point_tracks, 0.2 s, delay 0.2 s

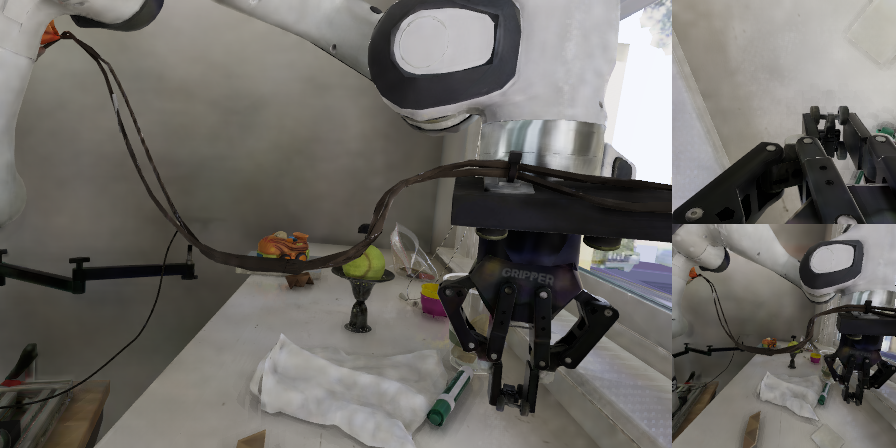R 148 140 351, -5 99 13, -96 -8 28, 24. Camera 240, 8 -99 -14
0: (526.6, 249.9, 0.336)
1: (540.3, 395.3, 0.345)
2: (484.2, 385.3, 0.357)

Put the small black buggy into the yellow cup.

0: (522.7, 248.4, 0.335)
1: (521.1, 391.4, 0.347)
2: (495.5, 386.8, 0.353)
